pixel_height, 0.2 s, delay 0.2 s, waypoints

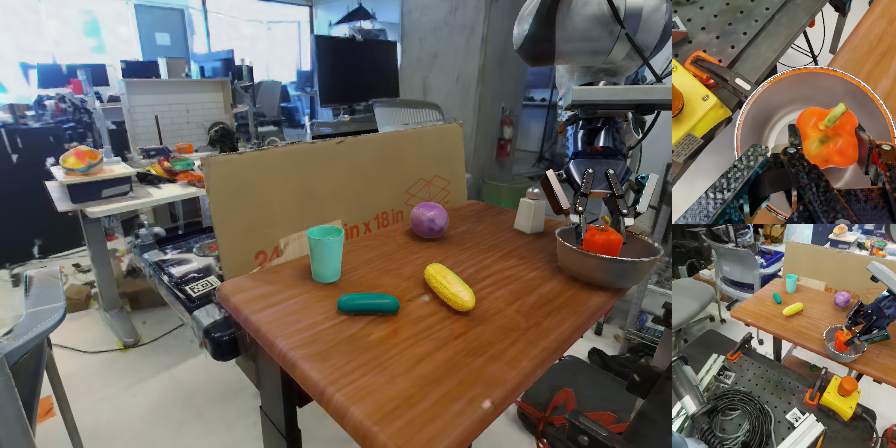R 350 201 477, -16 77 -62, -97 0 25, 41. Camera 253, 0 35 94, 100 1 0

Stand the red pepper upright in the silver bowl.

R601241048499499500460
